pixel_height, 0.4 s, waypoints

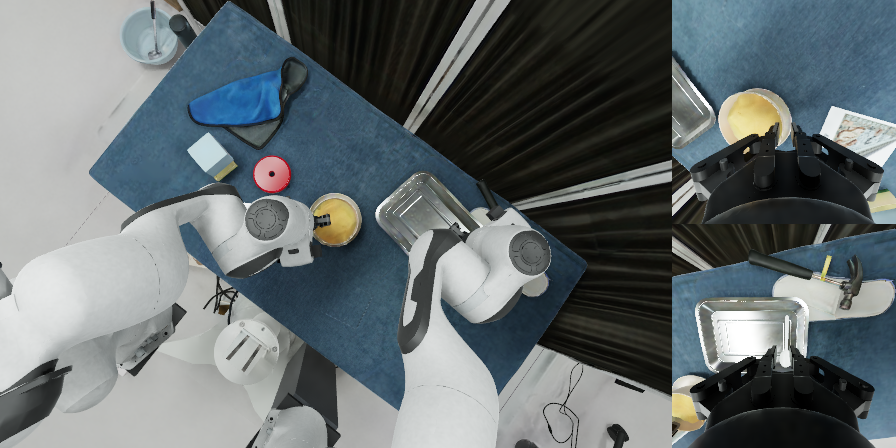R 308 930 -5, 1 100 2, 68 1 -73, 21. L -50 965 48, 16 99 2, -98 16 -15, 19. Camera 1035, 2 100 5, 100 -2 0

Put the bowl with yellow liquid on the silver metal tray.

R460249103498500501499 L311225066500499500481
